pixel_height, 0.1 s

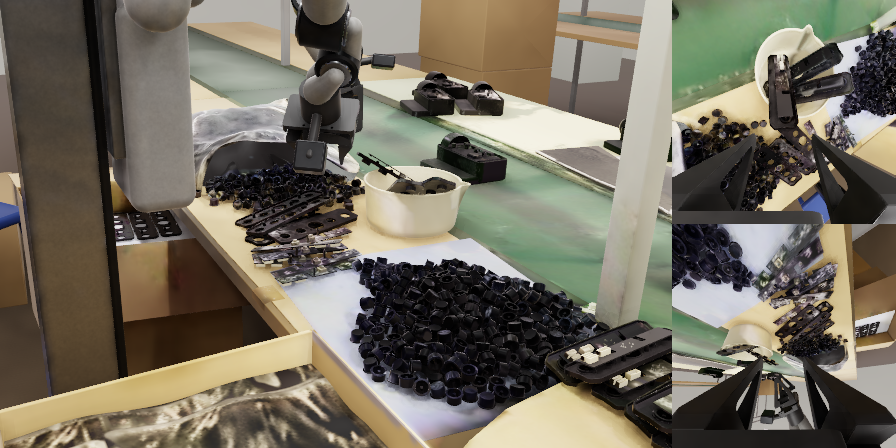R -12 308 1111, 5 85 53, -99 -3 15, 50. L 43 323 1377, 38 89 -27, -1 -29 -96, 68. Camera 493, 1 35 94, 100 -2 0

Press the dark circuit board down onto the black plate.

R324155185500500500501 L354113192499499501501
